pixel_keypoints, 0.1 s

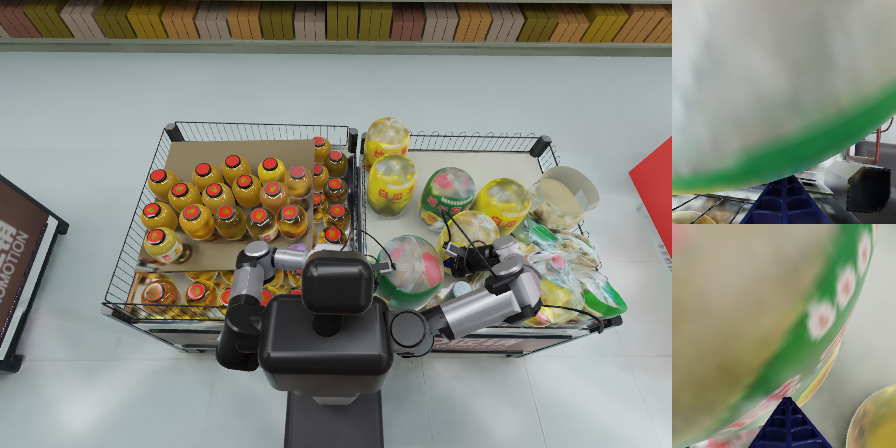R 405 156 1326, -57 18 81, 39 -81 45, 0. L 155 225 1291, 55 34 76, 14 86 -49, 0. Camera 1480, 0 -49 -87

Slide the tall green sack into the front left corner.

R630556499603563499604557499 L527579499543593498542586498
